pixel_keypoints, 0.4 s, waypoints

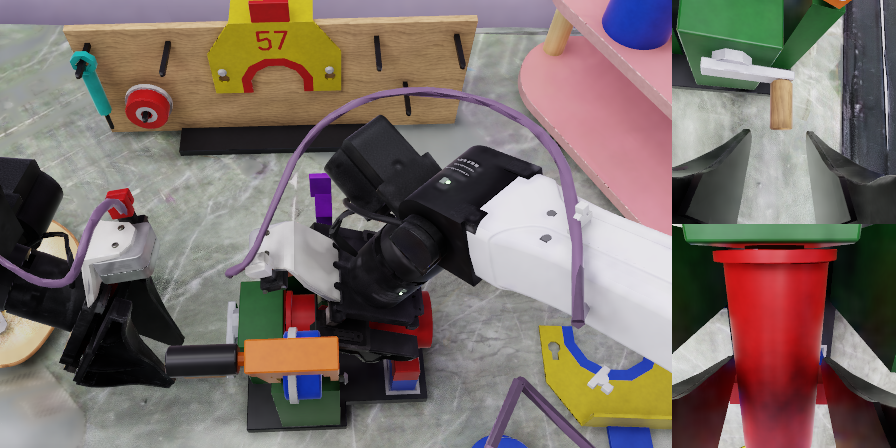R 29 98 649, -44 48 76, -4 -86 51, 68. L -161 123 612, 87 36 33, 2 65 -76, 46. Camera 706, -1 -51 -86

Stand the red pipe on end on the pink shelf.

R594570500531689510527599491 L205637499326741497340652502
